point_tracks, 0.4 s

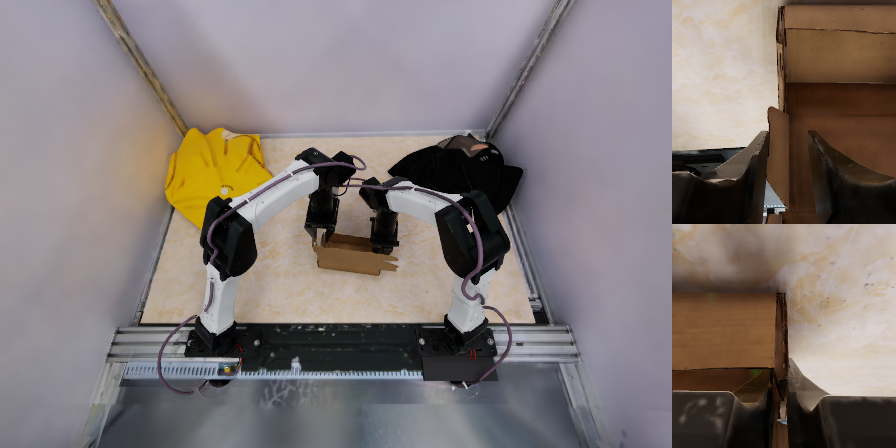R 131 97 885, 2 60 80, 99 11 -11, 7. L -41 34 833, 0 53 85, 99 11 -7, 29. Camera 855, -3 -49 -87
0: (384.7, 233.6, 0.789)
1: (375.6, 256.2, 0.886)
2: (384.8, 257.3, 0.884)
10: (319.3, 212.1, 0.732)
11: (330.0, 237.2, 0.832)
12: (312.9, 235.3, 0.835)

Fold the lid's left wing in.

0: (384.8, 234.7, 0.796)
1: (376.6, 257.1, 0.893)
2: (383.3, 258.0, 0.891)
10: (319.5, 211.2, 0.740)
11: (329.3, 241.3, 0.830)
12: (312.6, 238.7, 0.835)
